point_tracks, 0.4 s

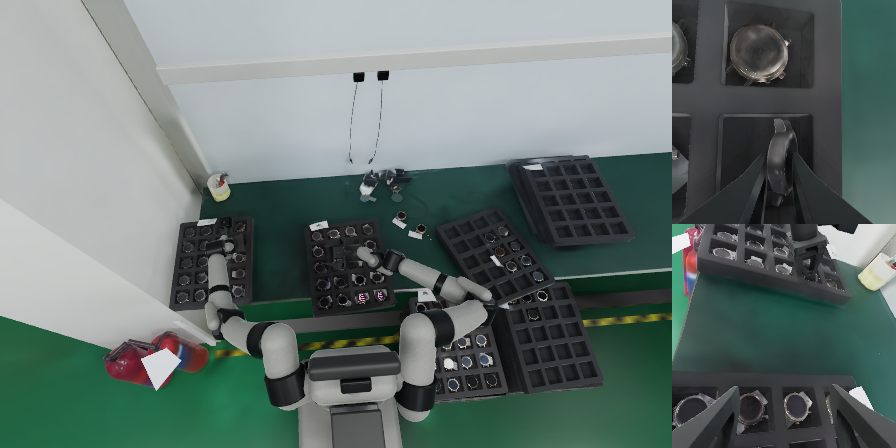R -30 109 1255, -86 9 49, -3 -99 13, 57. L -390 73 1438, 15 -8 99, 97 -20 -16, 15. Camera 1316, -1 -49 -87
0: (357.6, 253.0, 1.195)
1: (327.8, 265.5, 1.250)
2: (327.2, 243.9, 1.260)
10: (227.3, 246.1, 1.320)
11: (244.6, 241.1, 1.435)
12: (236.6, 242.8, 1.441)

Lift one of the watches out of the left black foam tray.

0: (357.6, 253.0, 1.195)
1: (327.7, 265.7, 1.249)
2: (327.2, 243.7, 1.260)
10: (226.9, 244.2, 1.309)
11: (243.1, 239.8, 1.425)
12: (238.1, 240.9, 1.429)
